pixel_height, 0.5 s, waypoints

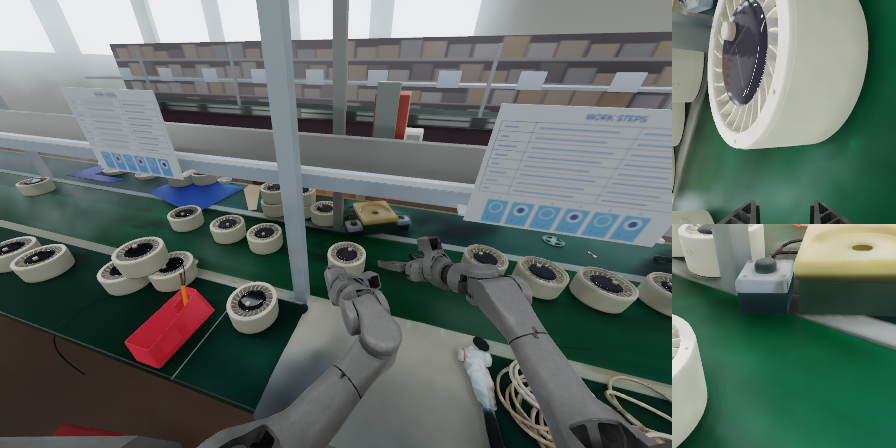R 214 573 660, -35 49 80, 93 6 36, 119. L -19 574 588, -24 51 82, 22 86 -47, 25. Base. Camera 643, 0 54 84, 100 0 0

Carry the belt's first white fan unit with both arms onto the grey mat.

R394259064499499500500 L330272067499503505501 B500500500
